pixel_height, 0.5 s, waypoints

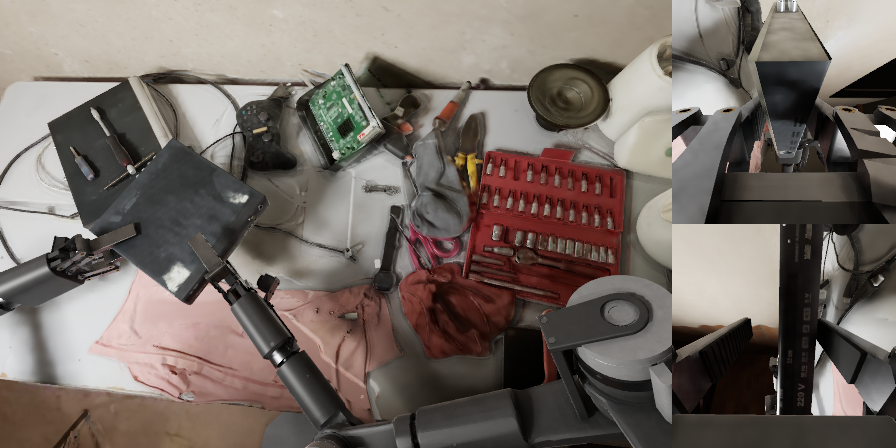R -249 600 192, -63 -1 77, -1 100 0, 68. L -372 614 214, 90 1 43, 0 -100 2, 34. Camera 734, -8 93 35, 100 9 0

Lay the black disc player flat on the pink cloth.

R248261135499496500501 L134240122500502499485
